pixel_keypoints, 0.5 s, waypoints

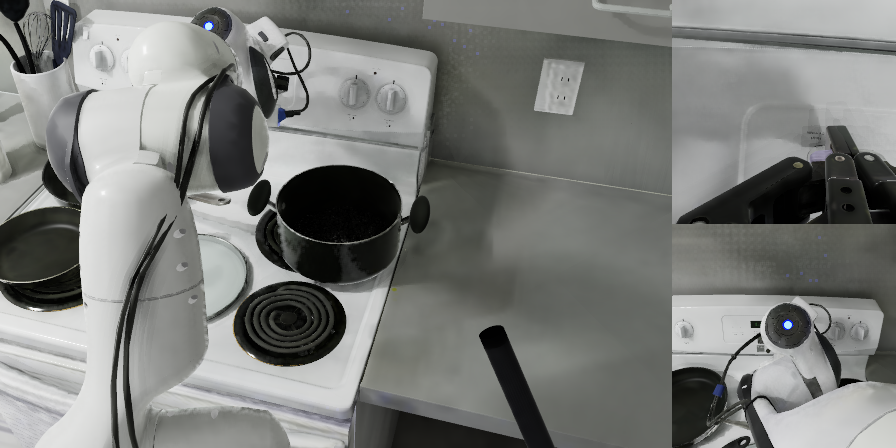R -139 -256 1347, 14 11 98, -98 -11 15, 0. Camera 874, 0 -76 -65

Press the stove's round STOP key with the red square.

R418275508439305507427303508
